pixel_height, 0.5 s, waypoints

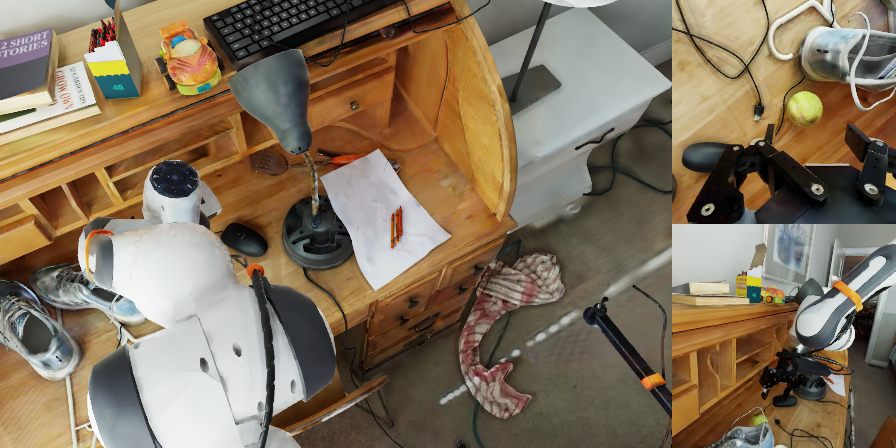R -335 1040 513, -29 95 11, -95 -31 11, 80. Camera 1311, 0 87 49, 100 0 0

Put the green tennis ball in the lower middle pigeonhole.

R161264169498508504501
